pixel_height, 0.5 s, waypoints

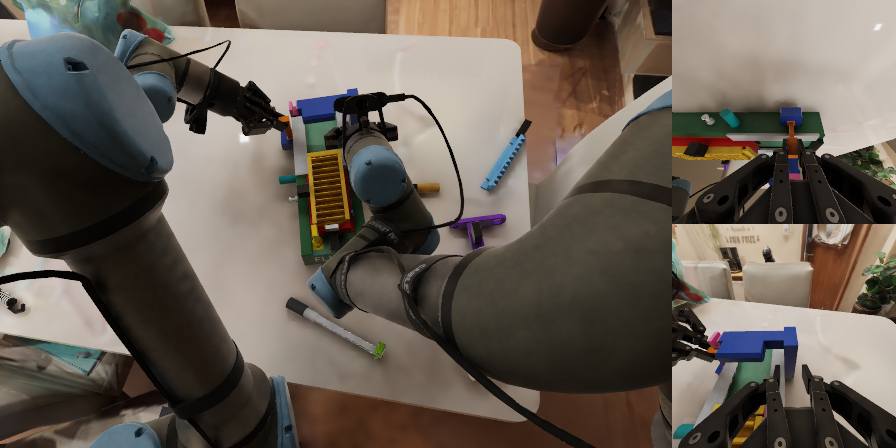R -11 657 567, -9 57 82, 99 0 10, 36. L -175 675 605, 70 71 6, -10 1 100, 16. Camera 758, -7 88 46, 100 8 0

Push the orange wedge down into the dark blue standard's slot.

R357126102500500500499 L281125076500500500484
